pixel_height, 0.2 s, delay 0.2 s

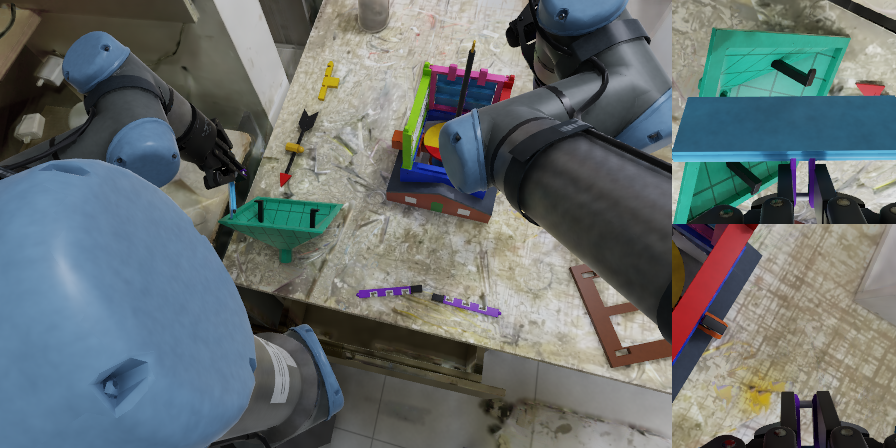R 273 609 442, 26 93 25, 92 -32 23, 13. L -261 654 396, 23 97 5, -15 -2 99, 13. Camera 885, -12 91 40, 99 13 0

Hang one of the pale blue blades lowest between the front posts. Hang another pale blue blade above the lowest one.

R546107293509510500487 L246170239501498491487
